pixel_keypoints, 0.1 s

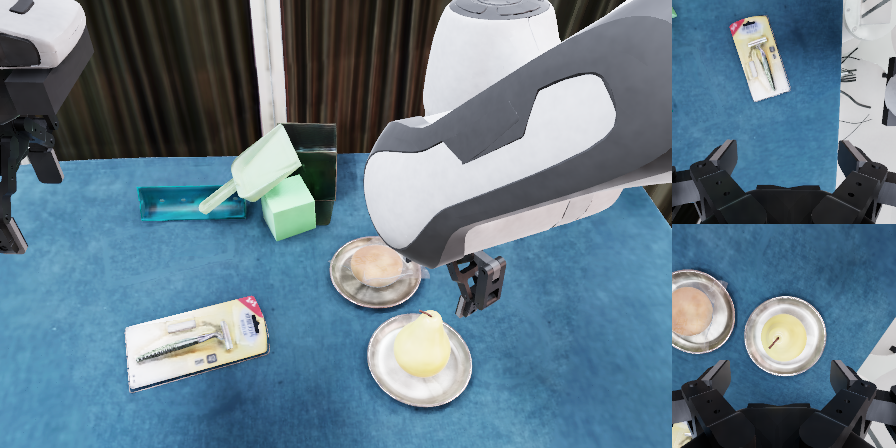R 116 65 637, 0 68 74, 55 61 -56, 85. L -273 -14 503, -3 71 70, 1 70 -71, 85. Camera 669, 2 -70 -72

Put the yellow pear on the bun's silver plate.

R618477493572548489631636491
